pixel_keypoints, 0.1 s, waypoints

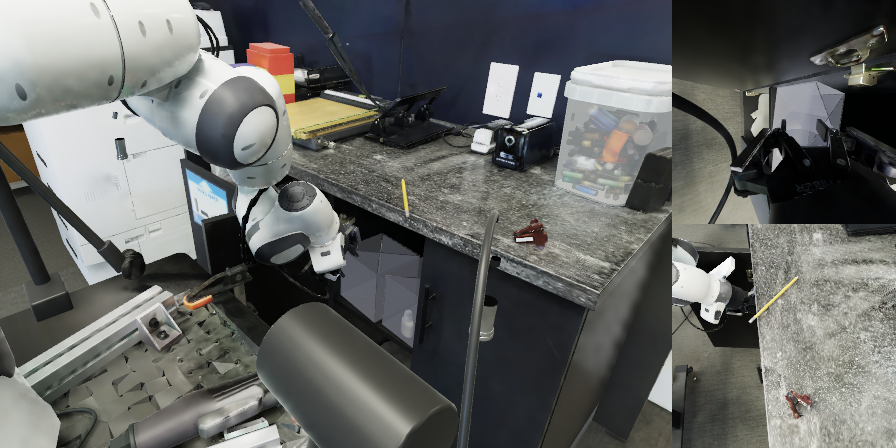R 28 99 1094, 28 44 85, 56 -80 22, 57. Camera 401, 0 -88 -48

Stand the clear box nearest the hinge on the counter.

R497534502504579502520545501
